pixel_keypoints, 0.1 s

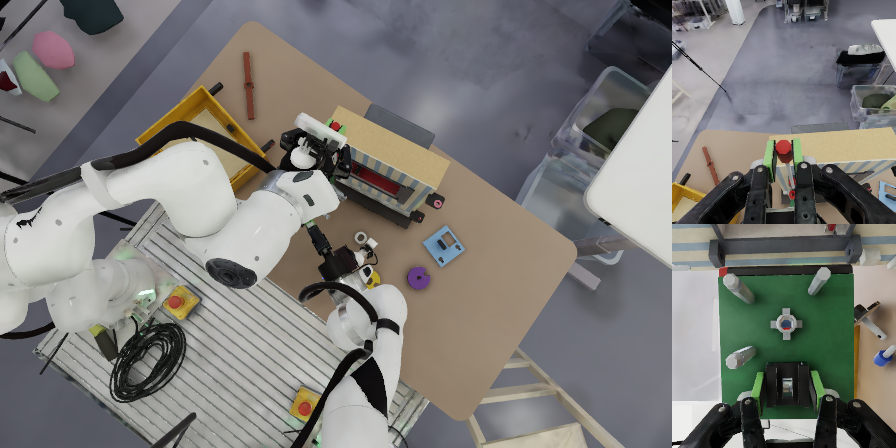R -71 -12 1088, -50 -86 12, 1 13 99, 45. L -3 -169 799, 41 -69 60, 89 45 -8, 16. Camera 1267, 0 -14 -99

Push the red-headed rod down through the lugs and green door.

R494556500470492519471493483 L469422500503364501493357499
